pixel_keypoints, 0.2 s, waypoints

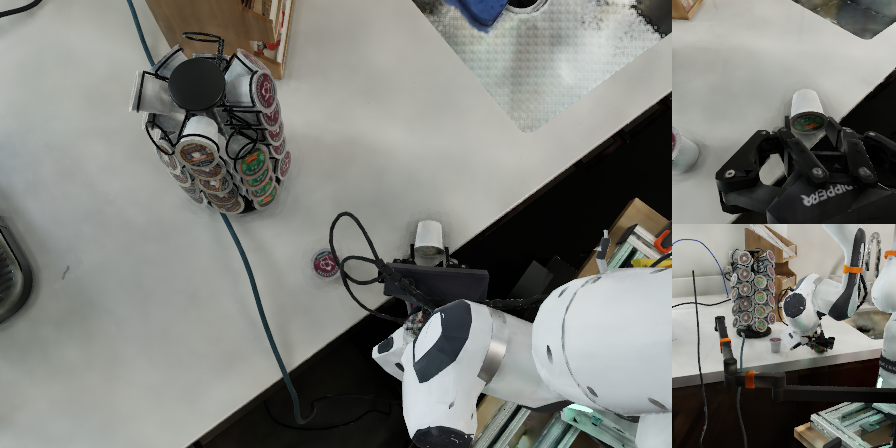R 145 46 1016, 7 -59 80, 100 8 -2, 50. Camera 1029, 0 -22 -98

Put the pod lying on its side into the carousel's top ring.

R599601440578530452598529453
